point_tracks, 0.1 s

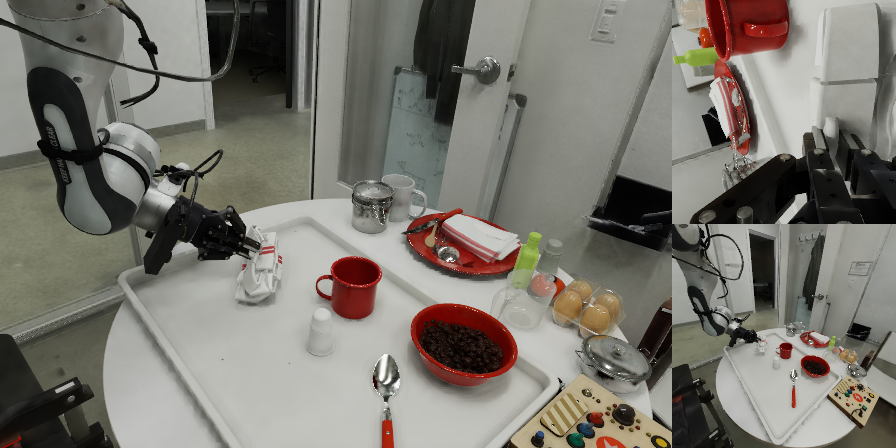R -157 50 878, 83 42 37, -55 69 46, 9. Camera 559, 6 -87 -50
0: (193.2, 223.9, 0.834)
1: (256.7, 245.1, 0.872)
2: (249.4, 255.5, 0.885)

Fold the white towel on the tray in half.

0: (197.2, 223.1, 0.830)
1: (261.6, 241.3, 0.868)
2: (257.3, 248.9, 0.877)
